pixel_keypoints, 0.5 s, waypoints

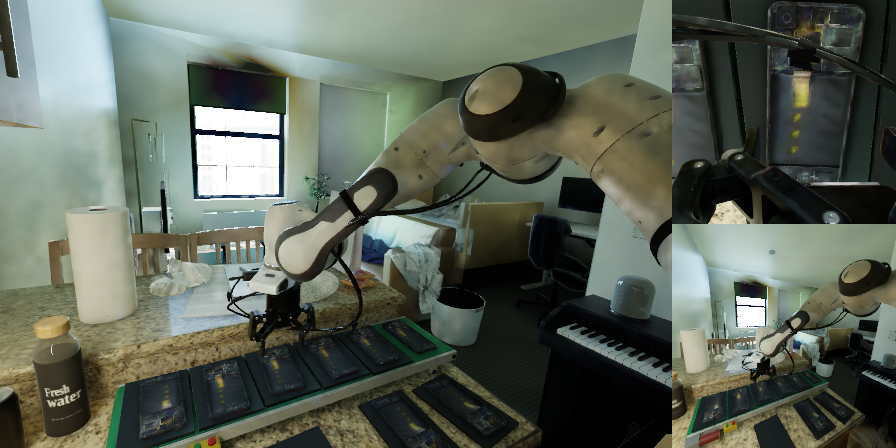R -125 293 755, -6 98 19, 90 -3 43, 89. Camera 547, 4 -98 -20

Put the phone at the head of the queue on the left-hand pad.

R445646514421723518466709510
